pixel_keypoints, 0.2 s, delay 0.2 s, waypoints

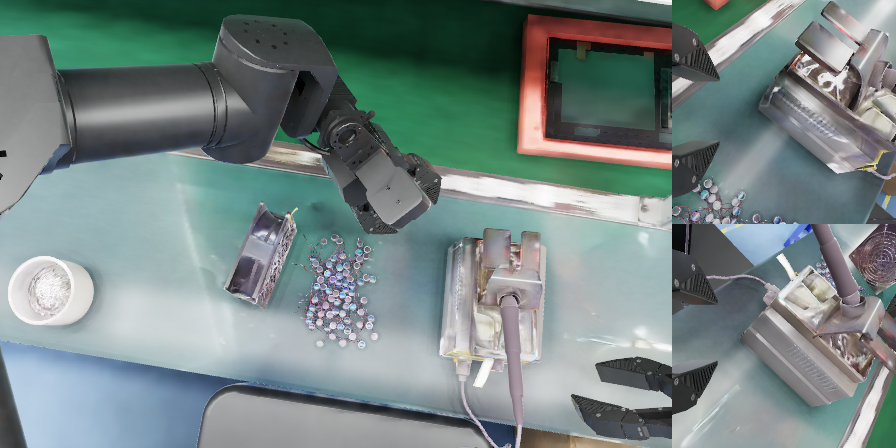R 318 204 817, -58 1 81, 69 -52 50, 56. L 96 -20 866, 44 33 83, -78 60 18, 57. Camera 924, 0 -21 -98

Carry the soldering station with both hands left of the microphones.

R851787508740779509770728507 L540422512558501508600448508
